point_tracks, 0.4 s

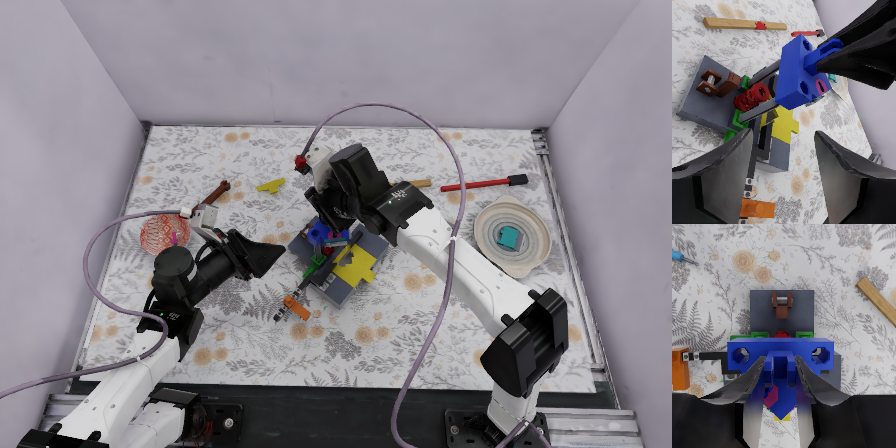R -19 -21 802, -55 -7 83, 62 -70 36, 21. L -128 45 785, 65 -58 49, 60 0 -80, 51. Camera 909, 0 -46 -89
0: (362.7, 216.9, 0.702)
1: (319.9, 220.8, 0.795)
2: (332.8, 206.8, 0.809)
10: (222.6, 286.8, 0.726)
11: (279.8, 247.8, 0.757)
12: (262.7, 246.1, 0.813)

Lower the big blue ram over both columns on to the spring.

0: (362.1, 216.5, 0.704)
1: (323.3, 217.5, 0.800)
2: (329.5, 210.7, 0.808)
10: (222.6, 286.8, 0.726)
11: (279.9, 247.7, 0.757)
12: (262.6, 246.0, 0.814)
